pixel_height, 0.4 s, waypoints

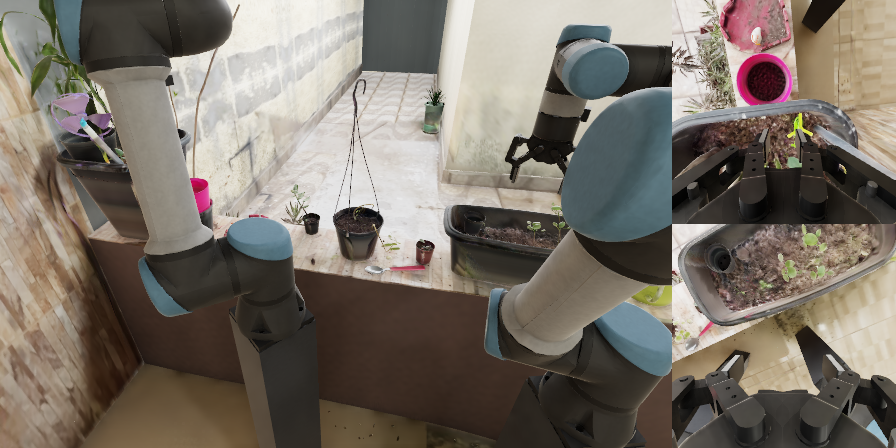R 433 357 703, 0 100 -2, 80 -1 -60, 85. L -536 353 1026, -1 100 -6, -33 -6 -94, 30. Camera 712, 0 55 84, 100 0 0

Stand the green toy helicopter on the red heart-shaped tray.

L149145324499498506500
